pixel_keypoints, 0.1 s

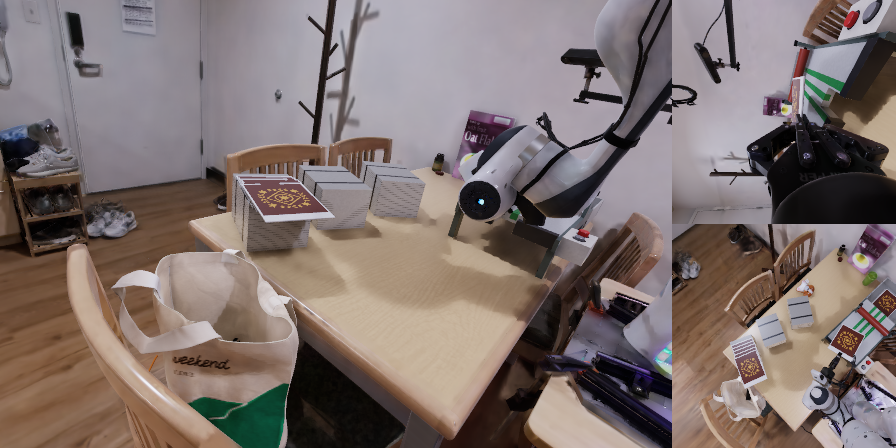R 431 -98 887, 54 -17 82, -7 97 24, 4. Camera 439, 15 -89 -42

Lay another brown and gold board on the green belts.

R657467551673453534671462533
